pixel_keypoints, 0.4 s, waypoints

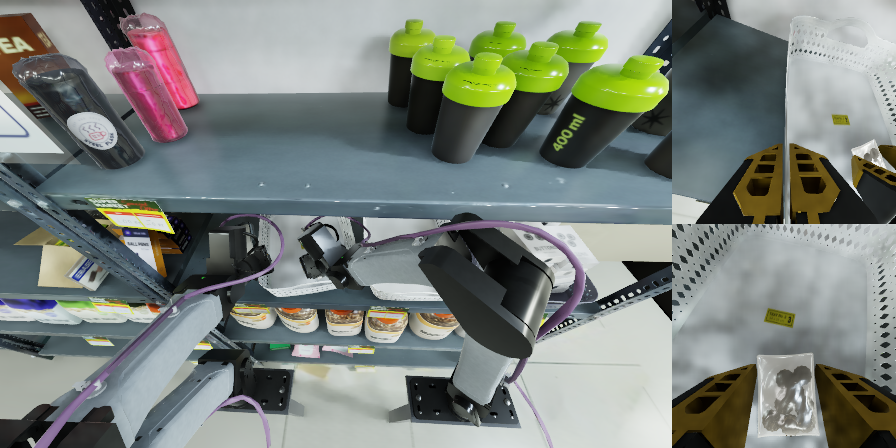R -50 95 682, -29 1 96, 89 -36 27, 54. L -202 87 634, 0 -11 99, 95 -31 -3, 2. Camera 625, -2 -65 -76

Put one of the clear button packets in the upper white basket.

R492552495466553490494535499 L407570500427548500421550500
